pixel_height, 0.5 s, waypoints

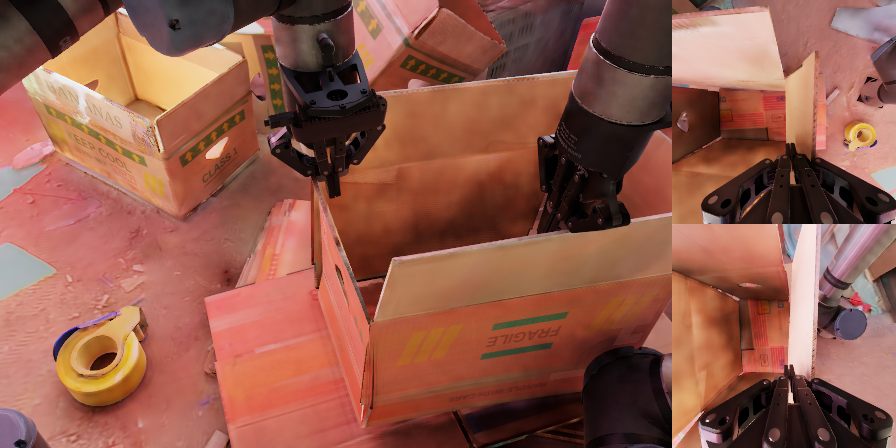R 236 422 433, -1 100 8, 24 8 -97, 4. L -4 428 511, 9 100 2, -97 9 -25, 4. Camera 867, 0 69 72, 100 0 0

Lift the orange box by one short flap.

R557230442499499500496 L337186437500504500496
